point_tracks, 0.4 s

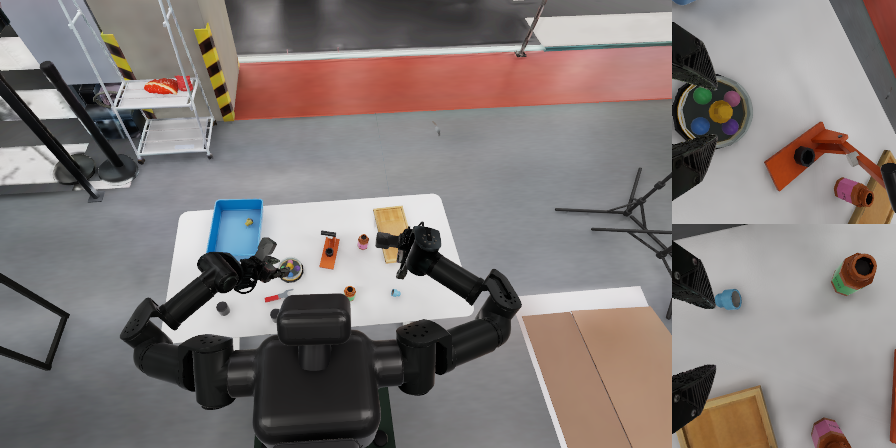R 235 169 1418, -12 51 85, 13 -84 52, 54. L -204 159 1443, 38 -2 92, 80 51 -32, 44. Camera 1405, 1 -54 -84
0: (407.3, 254.9, 1.316)
1: (397.7, 277.9, 1.399)
2: (398.7, 260.1, 1.437)
10: (265.5, 269.3, 1.332)
11: (289.1, 269.8, 1.433)
12: (276.6, 260.8, 1.454)

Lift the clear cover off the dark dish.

0: (397.0, 271.1, 1.318)
1: (393.9, 294.3, 1.398)
2: (394.5, 276.1, 1.438)
10: (265.5, 269.2, 1.332)
11: (289.2, 269.9, 1.433)
12: (276.5, 260.8, 1.454)
